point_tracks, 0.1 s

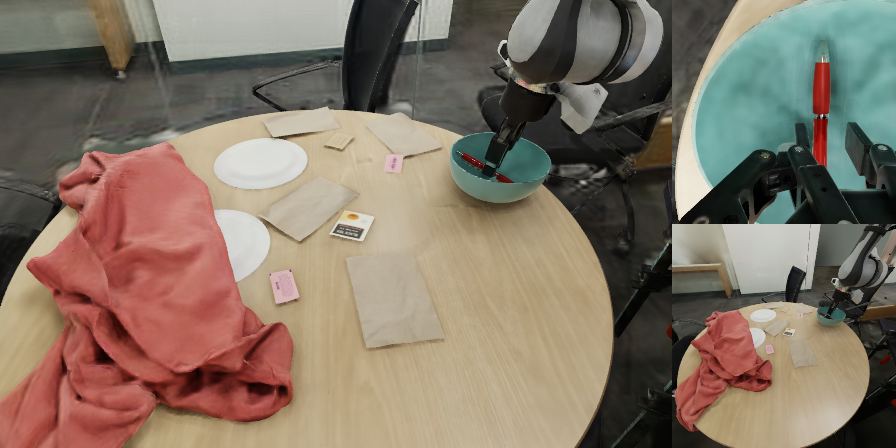R 287 -107 798, -12 69 72, -58 54 -61, 33. Camera 492, -2 -76 -65
0: (521.4, 107.6, 0.711)
1: (498.6, 158.8, 0.814)
2: (488.1, 172.0, 0.782)

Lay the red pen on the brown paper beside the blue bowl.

0: (519.6, 112.0, 0.719)
1: (495.9, 161.5, 0.822)
2: (485.7, 174.7, 0.790)
